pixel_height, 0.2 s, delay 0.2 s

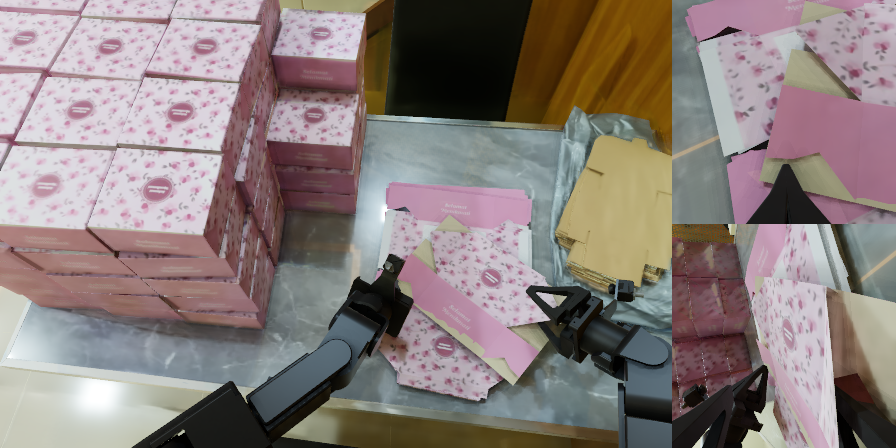R 280 755 245, -62 43 66, 32 90 -28, 64. L 56 809 301, 41 62 67, 85 0 -53, 0. Camera 834, -5 88 47, 100 6 0

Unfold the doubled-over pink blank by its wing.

R540311058498501501470 L394288022498501500500
